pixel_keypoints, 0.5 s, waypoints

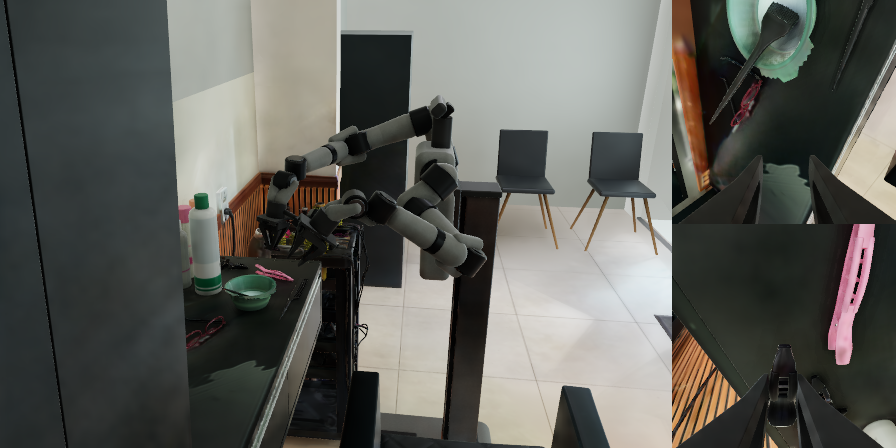R -186 62 1714, -14 95 28, -45 19 -87, 17. L -95 80 1390, -61 76 23, 79 56 26, 29. Camera 891, 0 -94 -34

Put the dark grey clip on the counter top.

R439482501437539499432542503 L491493500469560501451541499
